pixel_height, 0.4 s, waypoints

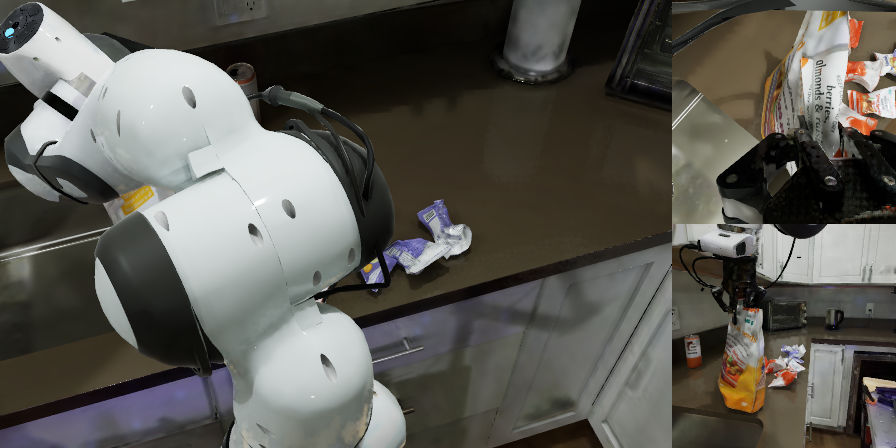R -252 806 804, 27 91 31, 85 -8 -52, 26. Camera 1047, 0 76 65, 100 0 0

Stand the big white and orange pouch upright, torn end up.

R164163234502501500474
